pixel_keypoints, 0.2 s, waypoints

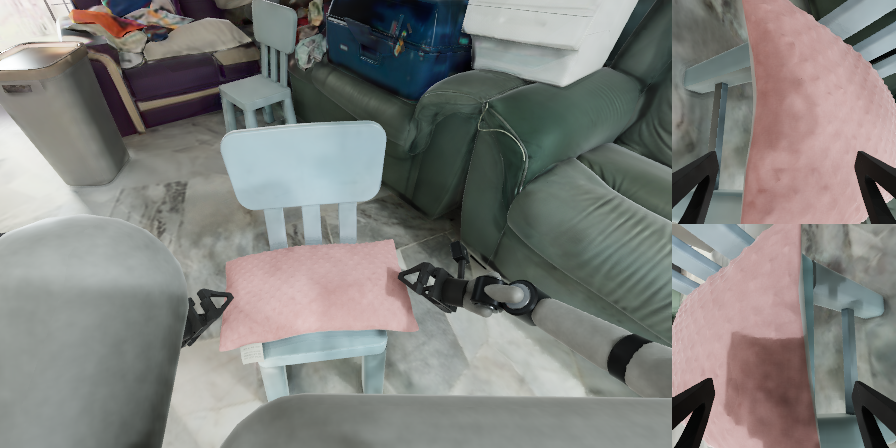R 180 139 768, -65 -2 76, 66 48 58, 89. L -260 185 732, 48 -16 86, 64 -61 -47, 89. Base. Camera 1005, 0 -72 -69

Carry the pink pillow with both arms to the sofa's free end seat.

R619602523559578518584601519 L339655521399606522374641517 B500500500
